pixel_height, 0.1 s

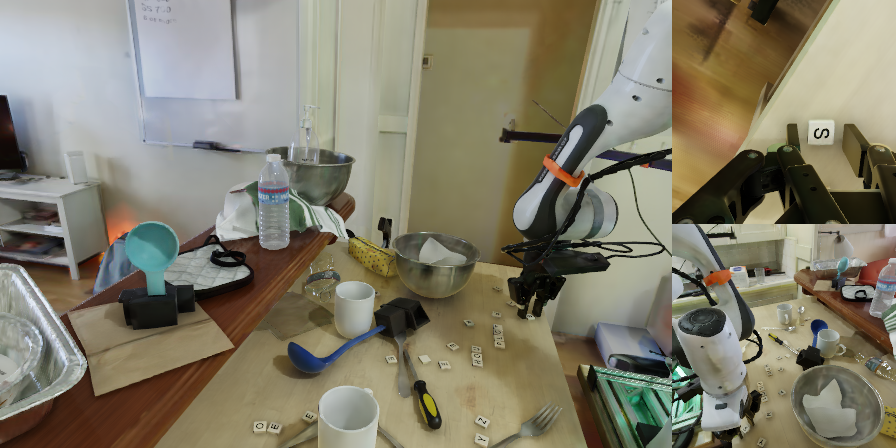R 466 513 839, 0 100 0, -97 0 -26, 38. Camera 527, 1 35 94, 100 -4 0

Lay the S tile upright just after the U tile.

R529312015500500500497
